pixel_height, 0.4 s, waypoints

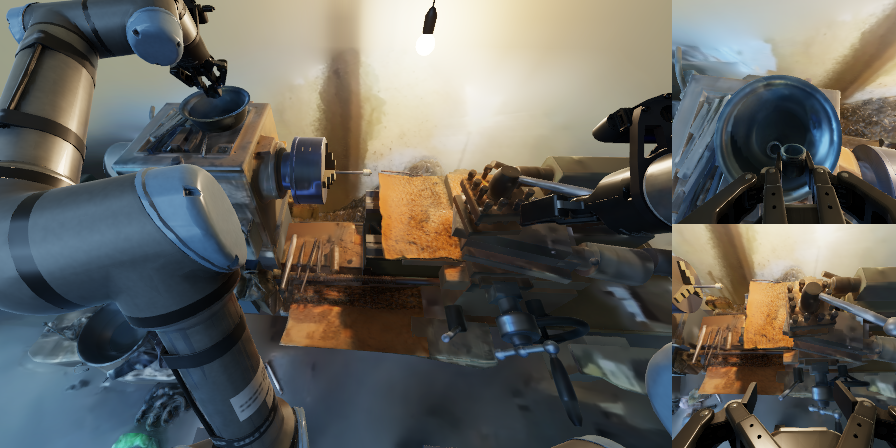R 326 335 261, 3 87 49, 100 0 -6, 88. L -341 340 726, -5 91 41, 100 2 9, 28. Camera 748, -2 79 62, 100 3 0

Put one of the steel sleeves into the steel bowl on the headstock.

L213100366502494498472
